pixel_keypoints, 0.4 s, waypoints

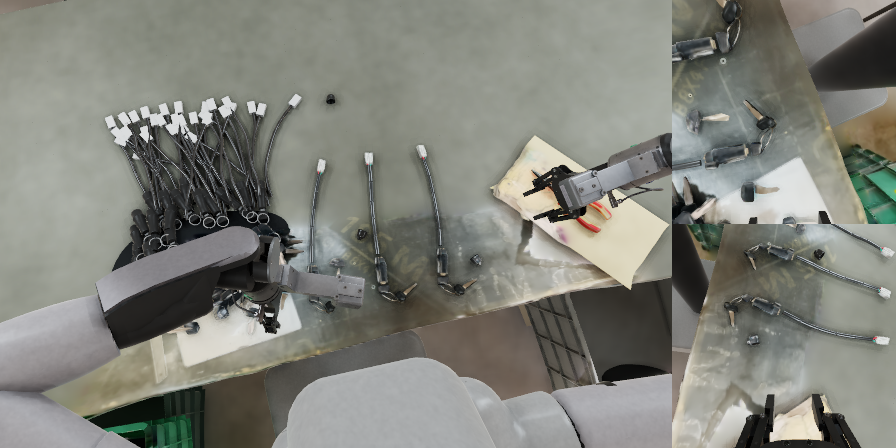R 345 -35 896, -55 29 78, -34 -93 11, 35. L -102 142 913, 4 36 93, -12 93 -35, 58. Camera 997, 0 -29 -96

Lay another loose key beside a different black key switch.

R767431500707493500693445500 L331638502348685508353617502
